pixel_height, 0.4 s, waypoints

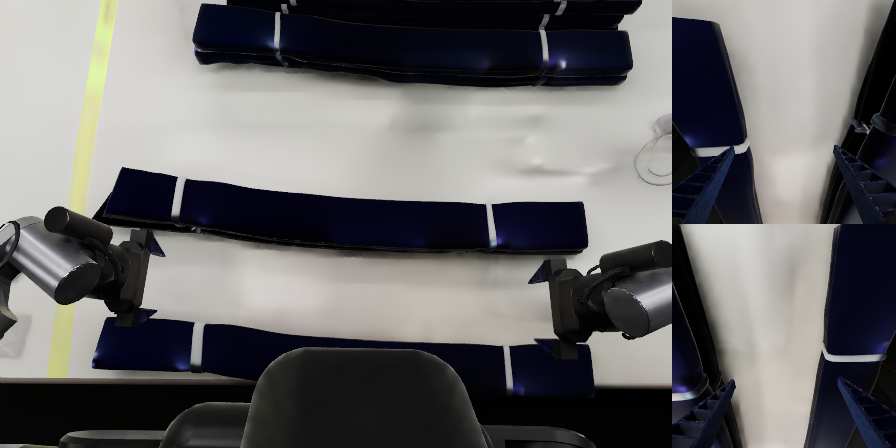R 371 879 47, -9 100 0, 1 0 -100, 103. L -342 877 99, 9 100 0, 7 -1 100, 102. Camera 1003, 0 97 24, 100 0 0

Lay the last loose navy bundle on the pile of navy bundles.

R535372089499500505501 L158345090500498494501
